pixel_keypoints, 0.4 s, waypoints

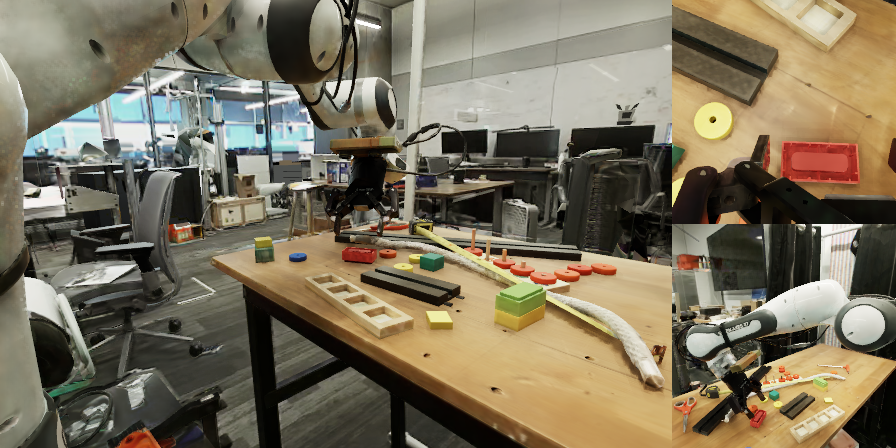R 42 23 738, -18 89 -43, -93 -2 36, 83. Camera 227, -3 -98 -20

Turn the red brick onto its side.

R534471517547549517500543519
